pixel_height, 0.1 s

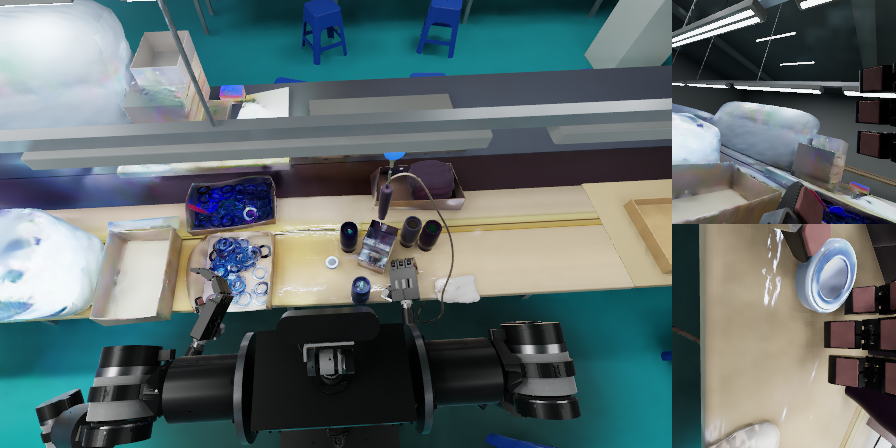R 255 1449 582, -59 53 60, 70 -2 71, 47, tips -28 91 160, -18 151 177, -36 160 142, -32 179 115. L -517 1197 434, -6 59 81, 5 81 -59, 83, tips -27 -96 160, -5 -182 188, -12 -206 164, -11 -223 134. Camera 1467, -1 86 51, 100 1 0

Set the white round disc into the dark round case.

R398277038500500500499t501500500i500500500m500501501r501501500 L198292271500500500499t499500500i500500500m500500500r500500500
